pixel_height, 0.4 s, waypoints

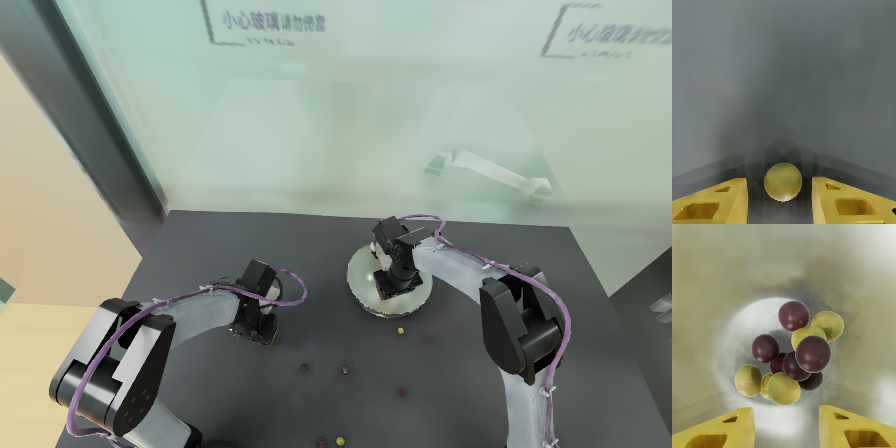R 152 785 454, -5 99 16, 94 -1 35, 23. L -167 813 355, 6 98 18, 95 0 -30, 24. Camera 826, 1 76 65, 100 -2 0

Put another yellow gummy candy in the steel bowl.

R387300141502481502501 L262332011501500500496
